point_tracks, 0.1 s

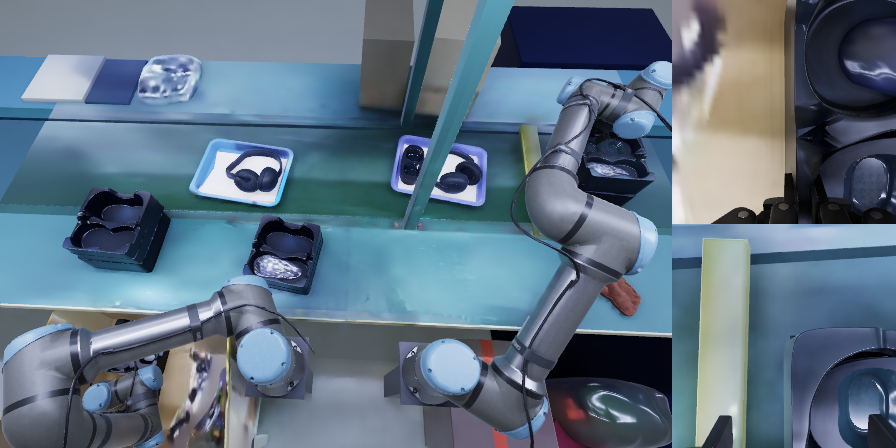R 811 -272 1163, 3 30 95, 99 9 -6, 88. L -681 630 1271, -3 47 88, -100 1 -3, 11. Camera 1068, -1 -46 -89
0: (607.2, 120.6, 1.048)
1: (564.8, 140.4, 1.166)
2: (598.5, 142.9, 1.160)
10: (131.0, 397.6, 1.165)
11: (142.9, 398.7, 1.271)
12: (151.7, 398.5, 1.272)

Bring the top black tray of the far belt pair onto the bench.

0: (607.0, 120.9, 1.049)
1: (570.9, 141.1, 1.165)
2: (592.0, 142.7, 1.161)
10: (131.1, 397.6, 1.165)
11: (144.5, 398.7, 1.271)
12: (150.2, 398.6, 1.272)
